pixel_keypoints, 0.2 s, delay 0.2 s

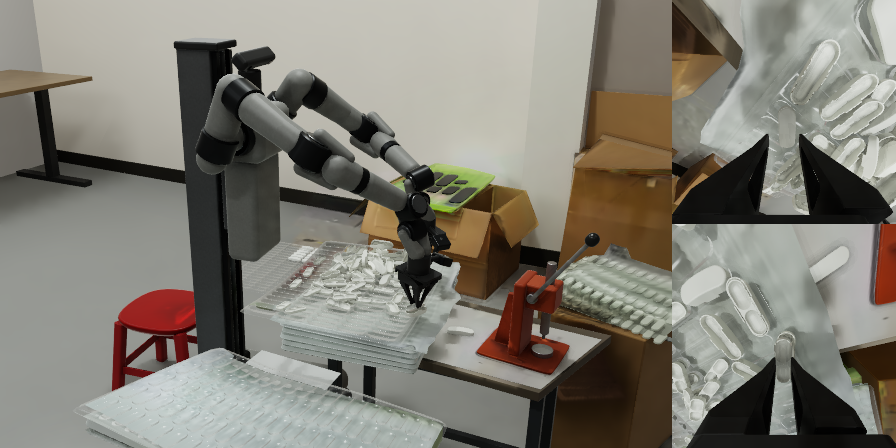R 201 195 1773, -1 91 42, 66 32 -67, 18. L 251 106 2016, 0 94 34, -93 13 -35, 36. Camera 899, 0 -94 -34

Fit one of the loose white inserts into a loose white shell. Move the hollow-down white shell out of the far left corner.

R583553500575613499584619502 L588493499576555498596550500
